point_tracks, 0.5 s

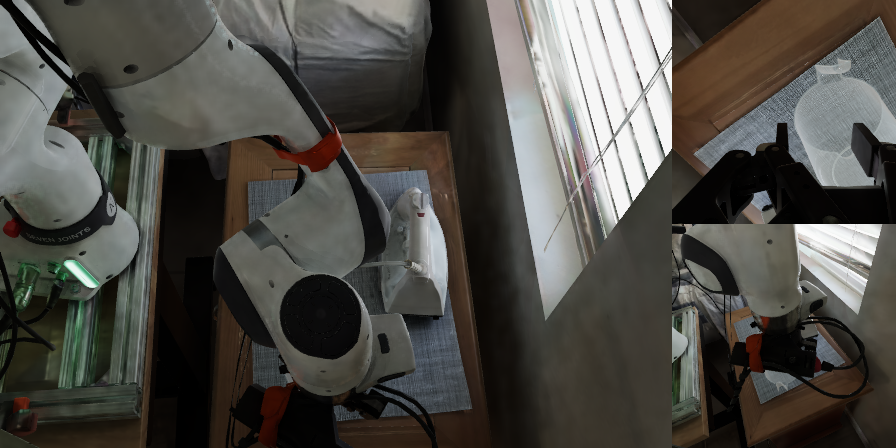R -1 217 870, 3 41 91, -85 -48 24, 50. Camera 1036, 0 -49 -87
0: (332.1, 372.7, 0.760)
1: (358.3, 406.3, 0.861)
2: (312.6, 377.3, 0.878)

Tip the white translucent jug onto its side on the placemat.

0: (287.4, 400.3, 0.780)
1: (321.5, 421.2, 0.885)
2: (271.5, 405.0, 0.895)
